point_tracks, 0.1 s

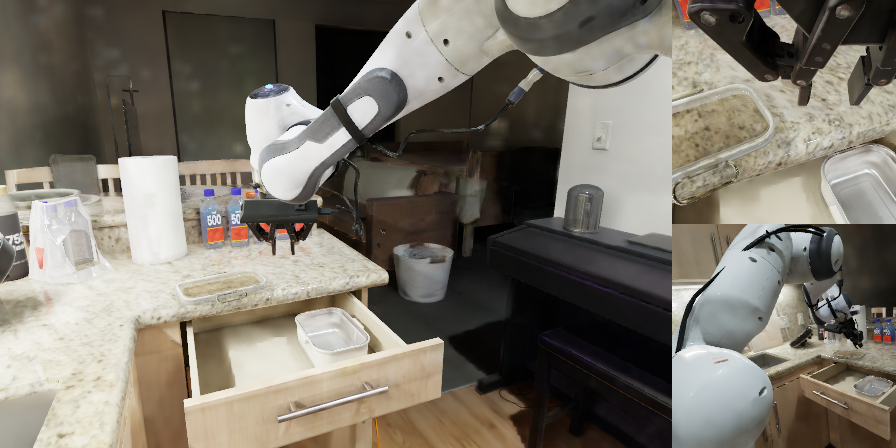R -112 53 852, -2 77 64, 100 -1 5, 35. Camera 358, -1 -97 -24
0: (279.6, 203.6, 0.775)
1: (270.6, 248.9, 0.850)
2: (296.5, 248.5, 0.853)

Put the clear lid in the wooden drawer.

0: (271.7, 200.0, 0.809)
1: (257.3, 245.3, 0.875)
2: (284.7, 243.0, 0.891)
